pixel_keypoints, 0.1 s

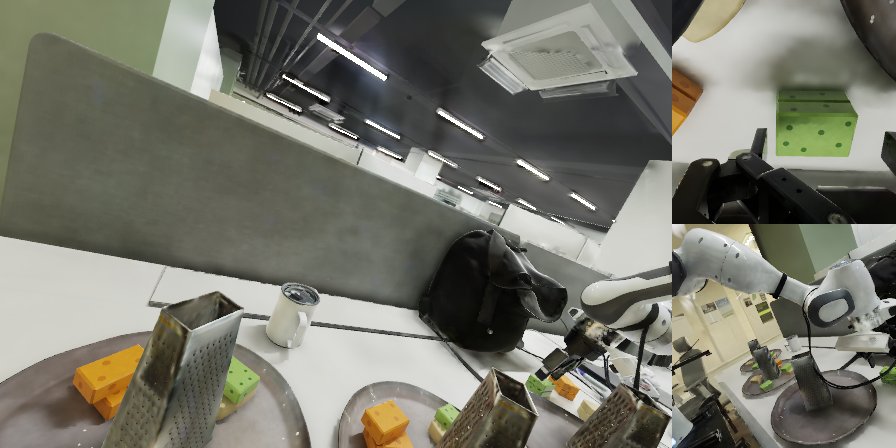R 582 426 740, -46 83 33, -83 -26 -49, 86. Camera 346, 36 -92 -16

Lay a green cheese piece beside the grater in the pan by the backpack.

R737689508713731507697732514
